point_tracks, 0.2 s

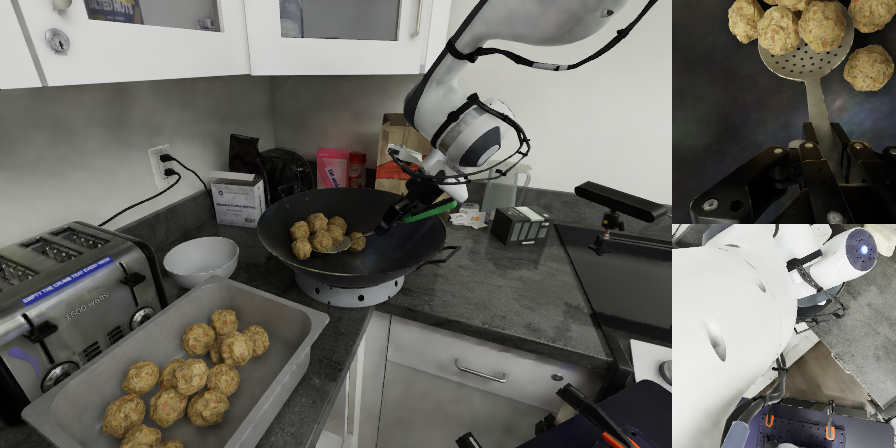R 108 13 766, -61 67 43, 49 -10 86, 17. Camera 492, 1 -89 -46
0: (418.6, 193.5, 0.714)
1: (378.9, 230.5, 0.750)
2: (384.7, 228.7, 0.782)

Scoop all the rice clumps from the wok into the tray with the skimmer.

0: (417.7, 184.2, 0.691)
1: (376.9, 221.0, 0.735)
2: (380.1, 220.0, 0.753)
